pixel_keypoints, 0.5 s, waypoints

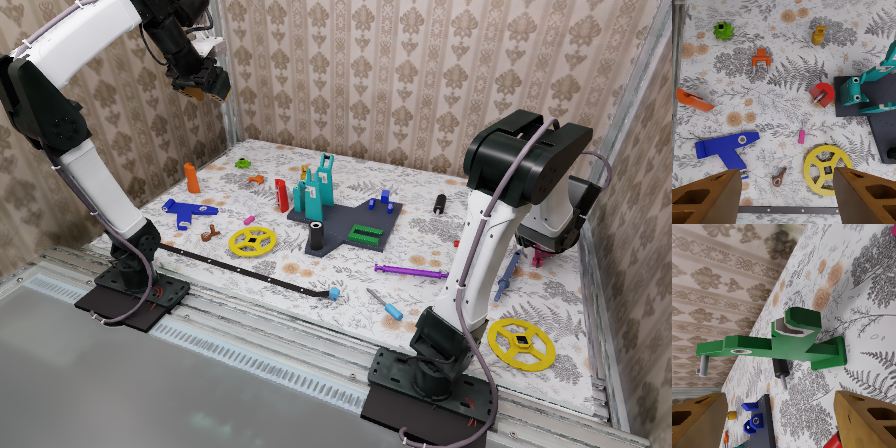R 395 -29 876, -2 -26 97, 35 90 25, 59. L -270 -275 853, 20 40 89, 93 20 -30, 51. Camera 598, 0 -82 -58

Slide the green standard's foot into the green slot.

R703514529673461520680512526 L345245500389313501363308499
